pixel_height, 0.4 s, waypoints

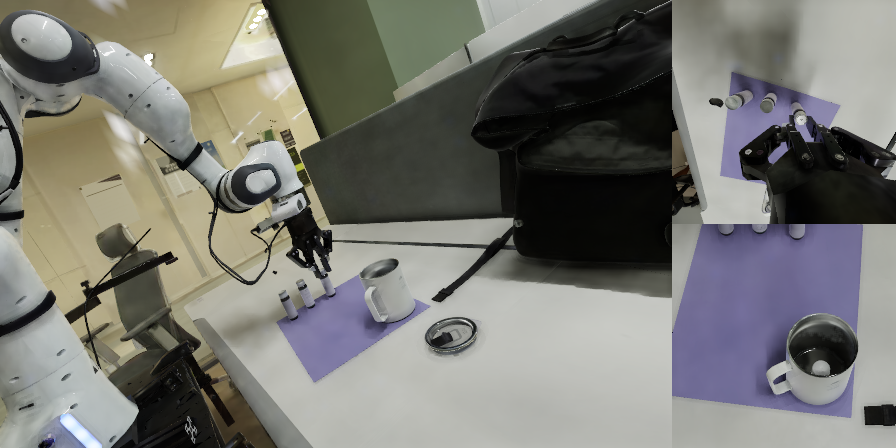R -154 274 839, 0 100 1, 78 -1 63, 28. Camera 352, -9 20 98, 92 39 0

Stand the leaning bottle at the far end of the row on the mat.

R318253128500499500508
